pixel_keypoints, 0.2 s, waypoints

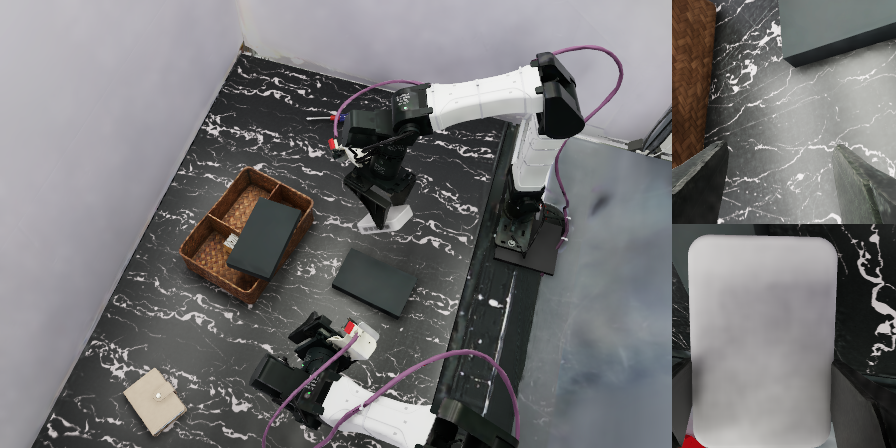R 101 -24 1165, -20 68 70, 56 -51 65, 67. L -16 189 1075, 30 -63 72, 76 61 23, 56. Camera 1166, 0 -46 -89

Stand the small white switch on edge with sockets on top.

R551428490533516478538501463 L473728500512665494483631496
